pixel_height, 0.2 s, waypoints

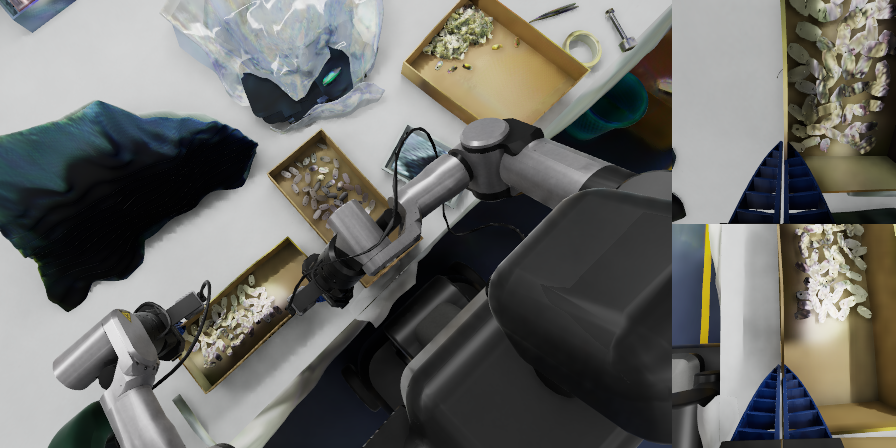R -52 940 10, -37 87 -34, -66 1 75, 2. L -347 945 -58, 7 100 5, 66 -1 -75, 2. Camera 1007, 0 98 18, 100 0 0

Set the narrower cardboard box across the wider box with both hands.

R311295101501500501498 L172327099501500501498
